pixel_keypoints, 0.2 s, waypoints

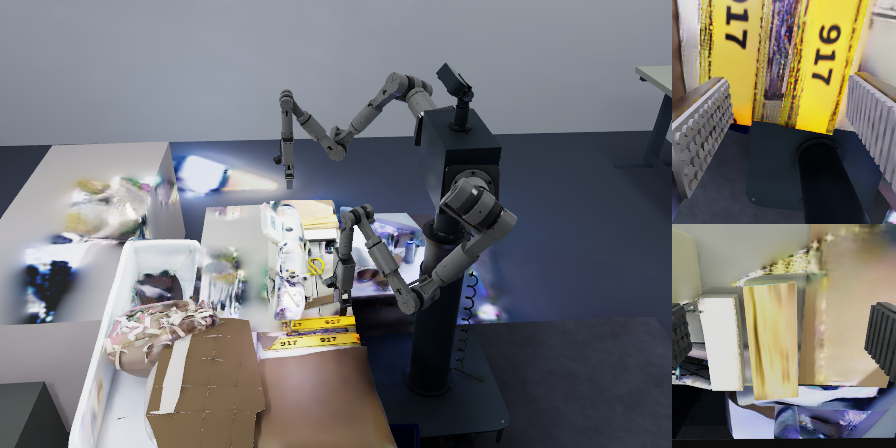R -181 -158 2271, -2 82 57, -13 -57 81, 81. L 12 259 1865, -7 84 54, -27 -54 80, 57. Camera 1365, 0 -83 -56

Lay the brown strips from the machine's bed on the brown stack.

R453398500 L495552553489583552495608550
